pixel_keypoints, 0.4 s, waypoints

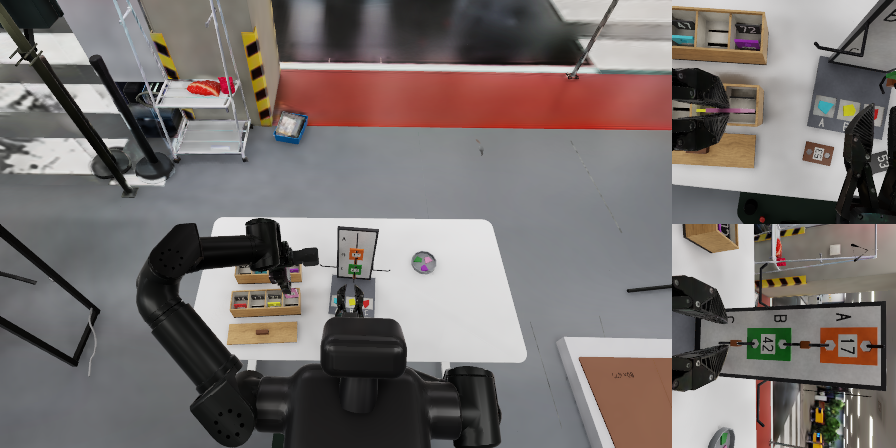R 49 216 1281, 5 -71 70, 100 4 -3, 27. L -158 215 1249, 9 56 82, 10 82 -57, 5. Camera 1324, 0 -57 -82

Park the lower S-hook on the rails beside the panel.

R516633510512587509523588509 L442577508451603510451597505
